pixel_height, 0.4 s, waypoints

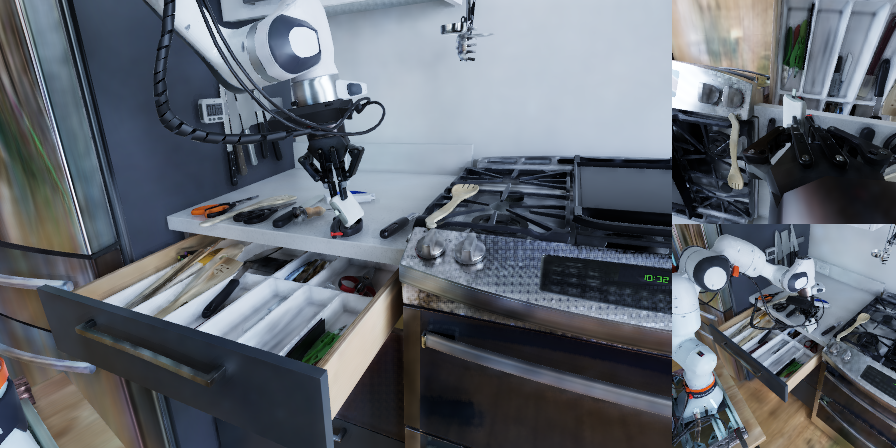R -8 211 777, 14 99 -4, -92 15 37, 16. Camera 318, -2 33 94, 100 6 0

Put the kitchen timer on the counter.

R373177096487474460484
